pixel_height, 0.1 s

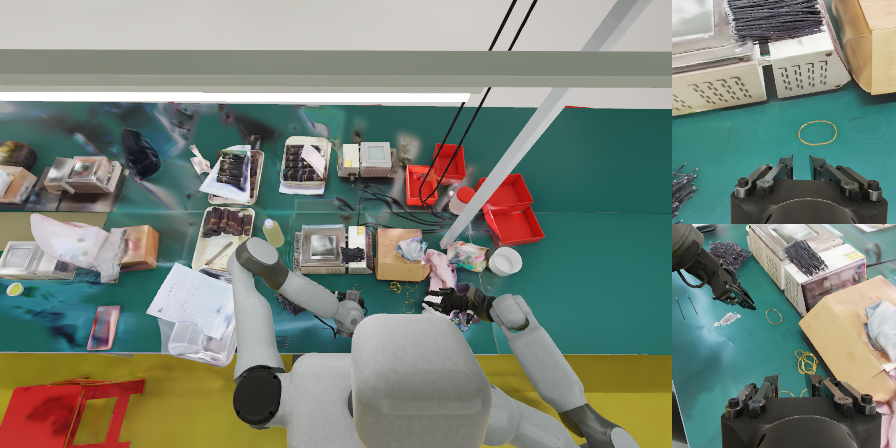R 318 1160 276, -57 76 30, 47 1 88, 32. L 67 1294 319, 9 87 49, 98 1 -19, 20. Camera 1330, 0 90 44, 100 0 0

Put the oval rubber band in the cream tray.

R425298170500500500501 L353294038501500500501
